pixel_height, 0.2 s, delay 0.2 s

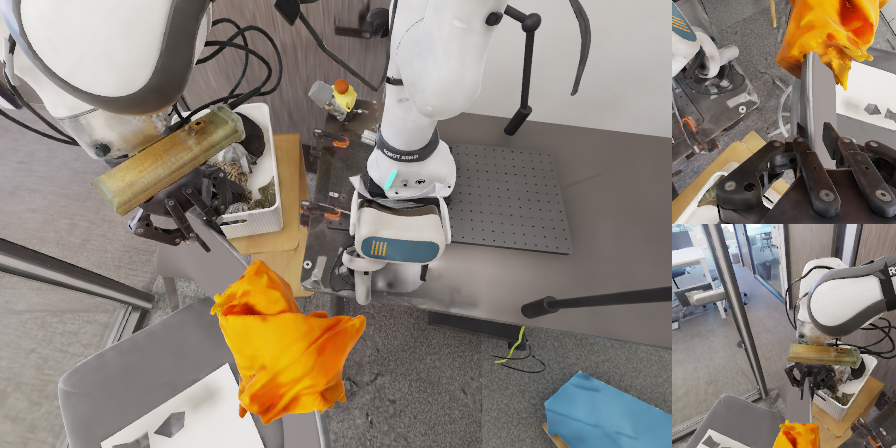R -183 430 164, 23 91 -35, -68 -11 -73, 24. Camera 935, 0 92 40, 100 0 0

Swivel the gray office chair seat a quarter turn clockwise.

R253270503500531498476
